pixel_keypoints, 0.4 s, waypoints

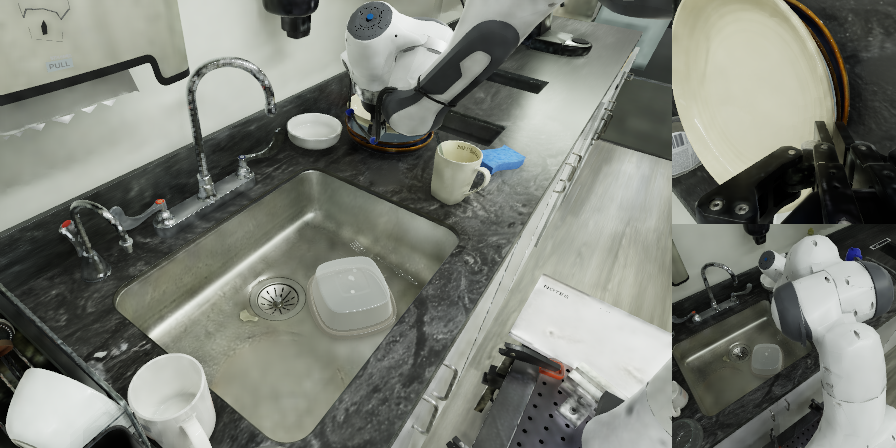R 106 -223 968, 17 24 96, -26 95 -19, 8. Camera 542, 5 -77 -64

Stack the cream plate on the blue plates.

R543310509545344508543356510
